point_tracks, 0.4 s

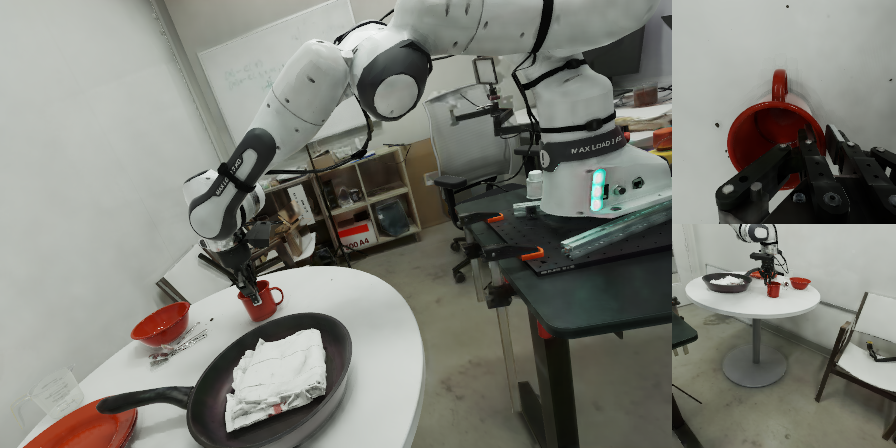R -208 194 850, 31 88 35, 16 32 -94, 19. Camera 445, -30 -90 -31
0: (237.3, 259.4, 0.807)
1: (257.1, 294.2, 0.868)
2: (256.0, 302.0, 0.831)

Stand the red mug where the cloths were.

0: (236.0, 262.1, 0.811)
1: (254.5, 299.2, 0.861)
2: (253.8, 303.2, 0.842)
